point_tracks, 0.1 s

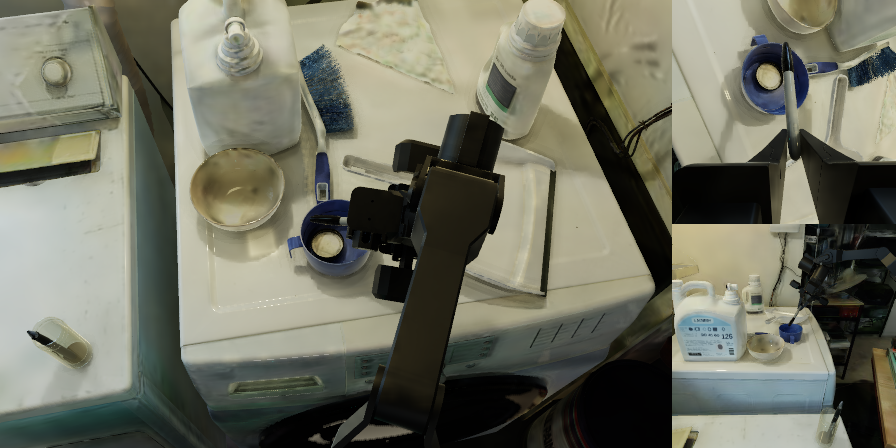R 70 2 762, -26 5 96, 17 -98 9, 8. Camera 784, 0 -50 -86
0: (429.3, 220.6, 0.646)
1: (388.8, 236.2, 0.761)
2: (392.3, 214.5, 0.763)

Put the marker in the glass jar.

0: (379.8, 206.3, 0.627)
1: (352.2, 221.5, 0.743)
2: (350.9, 203.0, 0.744)
